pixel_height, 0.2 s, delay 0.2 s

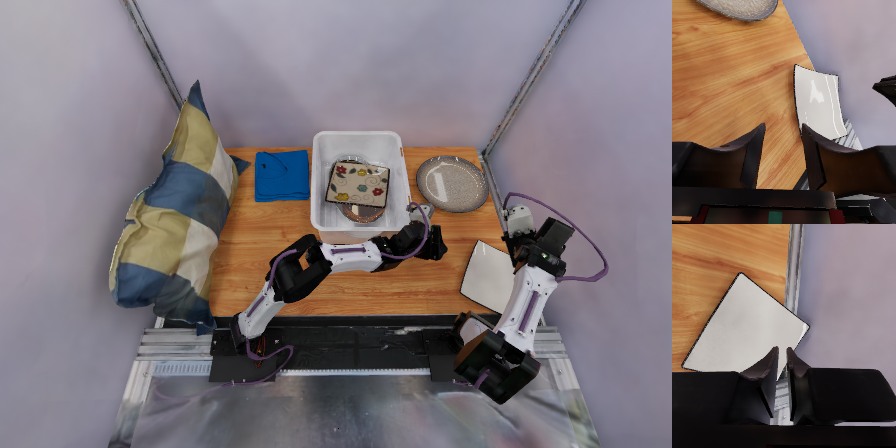R 520 790 378, 29 72 63, 89 -44 9, 13. L 314 847 426, 77 41 49, 63 -60 -49, 44. Camera 963, 0 86 51, 100 -1 0

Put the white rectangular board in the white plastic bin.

R532268138502508504493 L456254082475508481501
